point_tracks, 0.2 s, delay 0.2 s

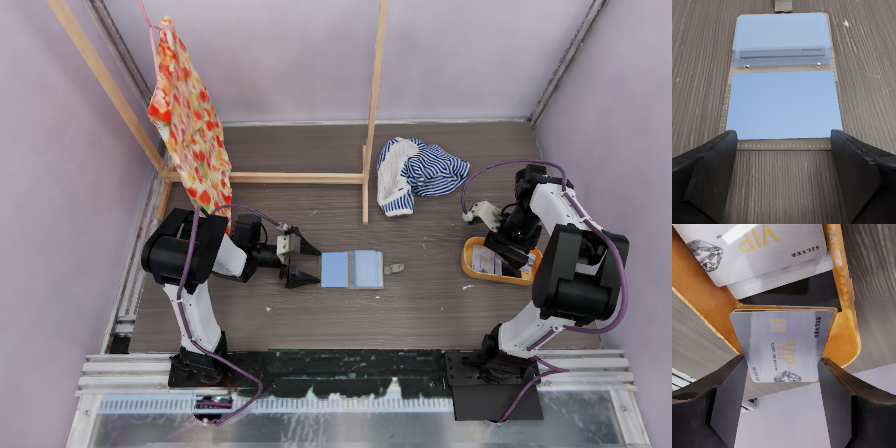R 435 75 978, 3 51 86, 52 -75 42, 53. L -49 104 1024, 98 9 15, 0 87 -49, 71. Camera 968, -2 -50 -87
0: (537.2, 230.7, 0.875)
1: (512.6, 267.7, 0.963)
2: (522.7, 243.8, 0.993)
10: (267.8, 261.9, 1.005)
11: (315.8, 282.4, 1.001)
12: (316.7, 249.1, 1.046)

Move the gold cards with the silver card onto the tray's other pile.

0: (530.4, 226.9, 0.868)
1: (501.9, 258.5, 0.964)
2: (520.2, 244.5, 0.981)
10: (267.8, 262.0, 1.005)
11: (315.8, 282.4, 1.001)
12: (316.6, 249.2, 1.046)
